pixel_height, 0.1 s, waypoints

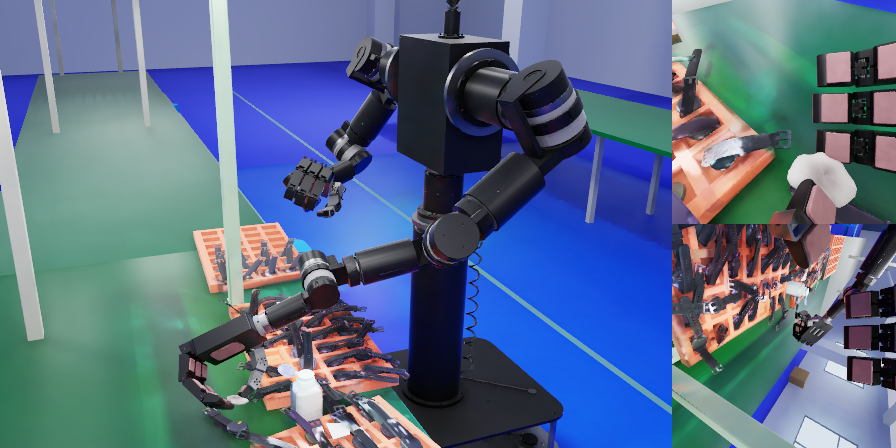R -61 645 1886, 59 18 -79, -67 -42 -61, 66, tips -27 91 161, -18 158 184, -22 182 160, -20 202 133. L -224 857 1236, -14 96 24, 66 -9 74, 30, tips -21 -99 157, -33 -128 147, -40 -149 123, -39 -166 96. Camera 945, 0 34 94, 100 0 0

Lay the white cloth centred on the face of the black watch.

R315210300500500500499t500500500i501501501m501501500r501501501 L231405084501501500499t500500500i500500500m500501499r500501499
